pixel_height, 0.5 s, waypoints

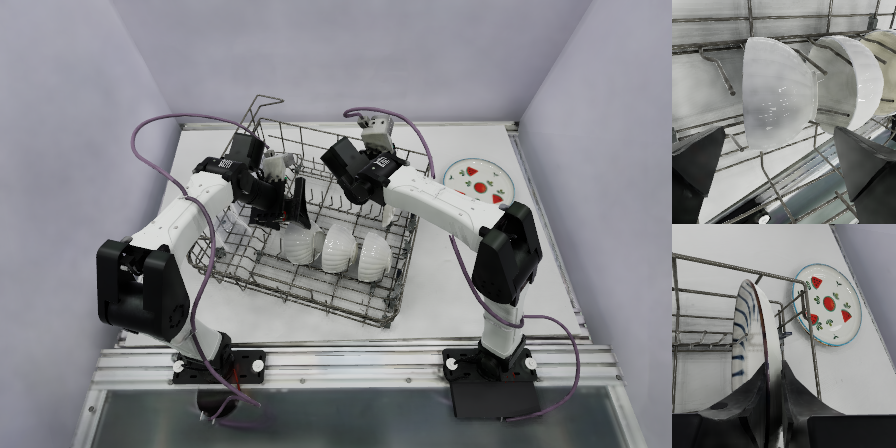R 144 639 517, 51 35 78, 83 -43 -34, 10. L -106 703 409, 52 82 21, 85 -48 -24, 88. Camera 856, 0 87 50, 100 0 0

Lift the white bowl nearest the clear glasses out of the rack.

R405155281495500488490 L291223152500500500501
